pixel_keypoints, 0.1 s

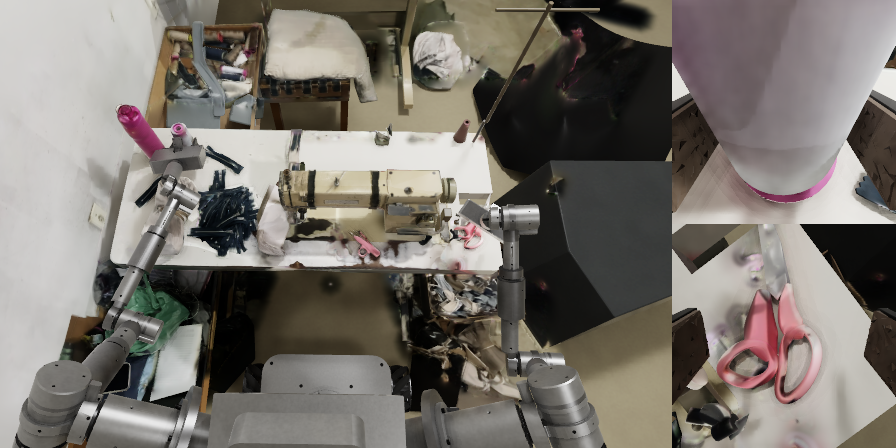R 430 0 1201, 26 4 96, 79 56 -24, 77. L -500 -268 1370, -12 -57 82, 99 -13 6, 58. Camera 1207, -1 -37 -93

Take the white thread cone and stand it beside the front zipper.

R648495521632486518658511520 L344404500366378500336382500
